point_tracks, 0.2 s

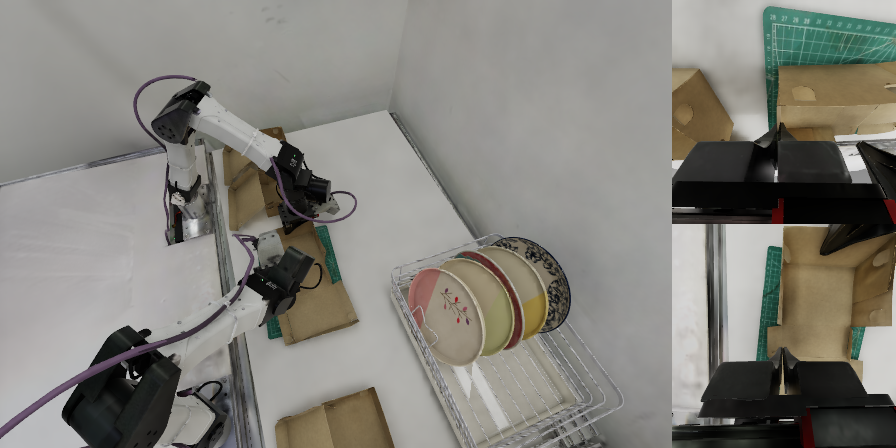R -147 154 802, -26 -12 96, 93 -29 22, 2. L -136 18 909, 2 59 81, 34 76 -56, 2. Camera 825, 0 -54 -84
0: (283.2, 300.2, 0.687)
1: (274.7, 285.2, 0.799)
2: (282.9, 282.4, 0.804)
10: (282.7, 203.7, 0.812)
11: (290.4, 232.9, 0.903)
12: (288.5, 227.2, 0.916)

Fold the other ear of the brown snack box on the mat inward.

0: (266.1, 303.3, 0.676)
1: (261.3, 285.8, 0.790)
2: (269.8, 282.9, 0.793)
10: (282.8, 204.1, 0.814)
11: (289.8, 232.8, 0.906)
12: (288.0, 227.5, 0.917)
